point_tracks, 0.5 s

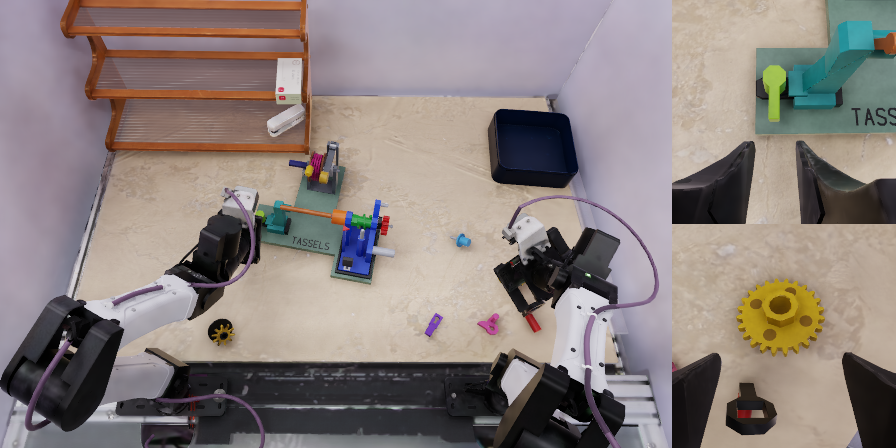R 383 103 962, -15 -17 97, 82 -58 3, 89. L -179 22 1006, 18 -49 85, 98 19 -10, 31. Camera 966, 1 -48 -88
0: (565.1, 294.0, 0.845)
1: (506.1, 291.3, 0.960)
2: (550.3, 259.7, 0.963)
10: (229.1, 267.2, 0.904)
11: (262.2, 236.7, 1.003)
12: (238.5, 232.0, 1.008)

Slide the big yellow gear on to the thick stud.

0: (553.3, 287.4, 0.885)
1: (499.7, 283.8, 1.003)
2: (543.6, 254.2, 1.001)
10: (229.1, 267.1, 0.904)
11: (262.3, 236.7, 1.003)
12: (238.4, 232.0, 1.008)
